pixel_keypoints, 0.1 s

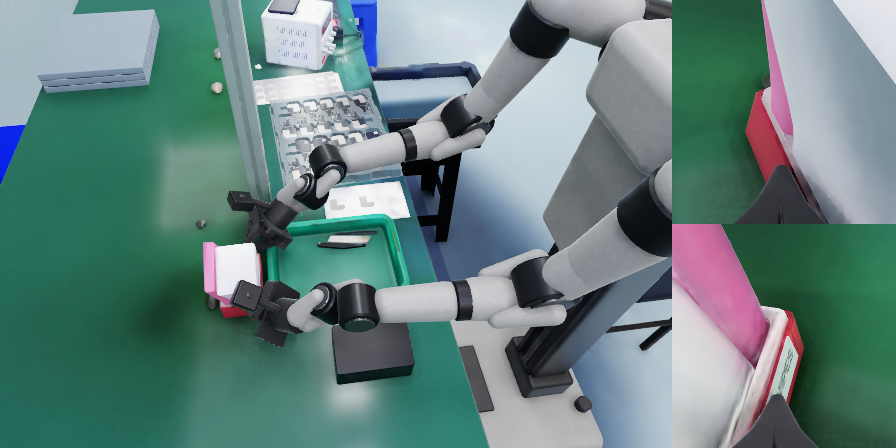R -184 58 974, -66 73 18, -40 -55 73, 0. L -167 159 890, -78 1 62, 28 -88 37, 0. Camera 834, 0 -63 -78

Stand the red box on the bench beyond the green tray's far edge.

R446472503410541502407532502 L456647489412627490408643490
